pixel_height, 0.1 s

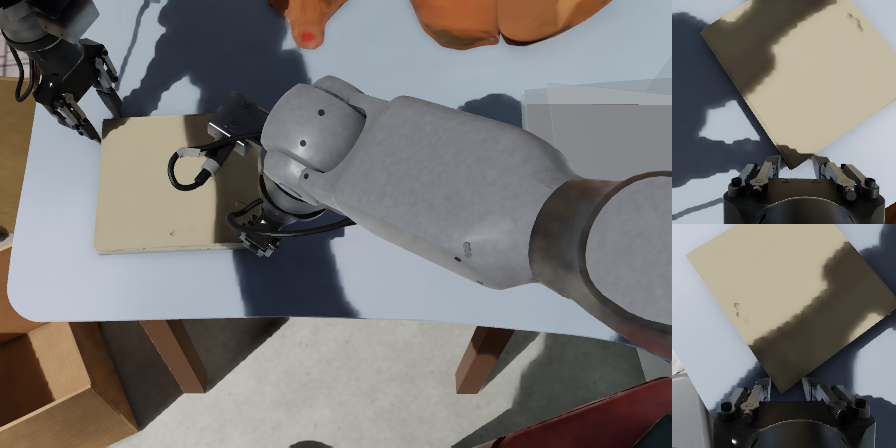R -80 922 406, -23 97 13, 51 0 86, 35. L -269 921 542, 19 97 -11, -51 0 -86, 35. Camera 934, 0 91 41, 100 0 0

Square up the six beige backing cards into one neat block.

R265237012500500499485 L110129012500500500485
